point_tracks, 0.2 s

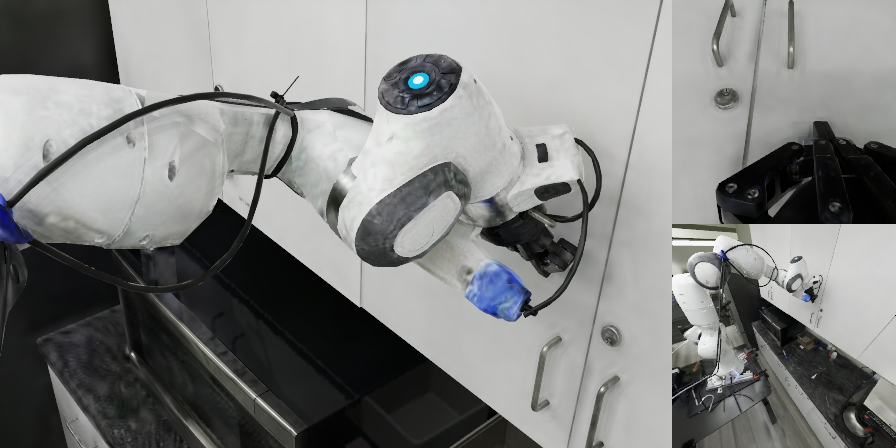R 231 45 949, 48 47 74, -62 -42 66, 1. Camera 1281, 0 -84 -54
0: (509.7, 212.8, 0.859)
1: (552.5, 268.9, 0.942)
2: (537.9, 260.4, 0.956)

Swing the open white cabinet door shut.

0: (503.5, 212.2, 0.855)
1: (562.3, 276.2, 0.924)
2: (519.5, 251.1, 0.964)
